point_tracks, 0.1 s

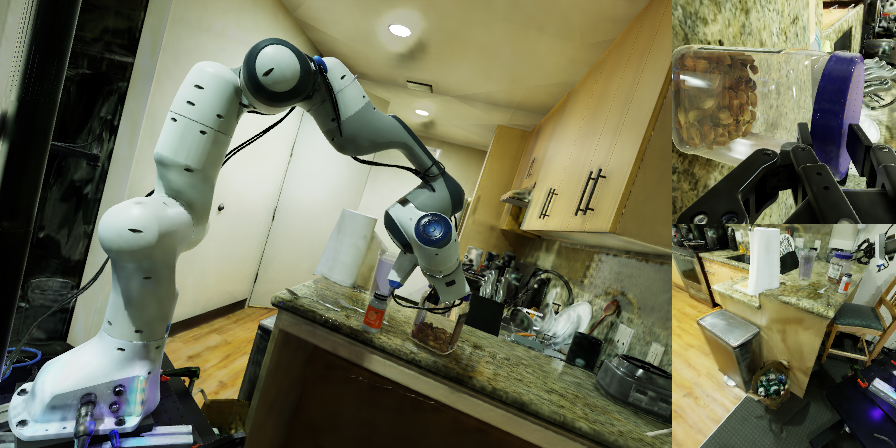R 288 174 952, 32 48 82, 47 -83 30, 32. Camera 330, 29 -95 -8
0: (440.9, 273.2, 0.854)
1: (440.9, 298.5, 0.944)
2: (448.4, 281.2, 0.960)

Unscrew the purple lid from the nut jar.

0: (440.9, 273.2, 0.854)
1: (441.5, 297.1, 0.946)
2: (447.9, 282.5, 0.959)
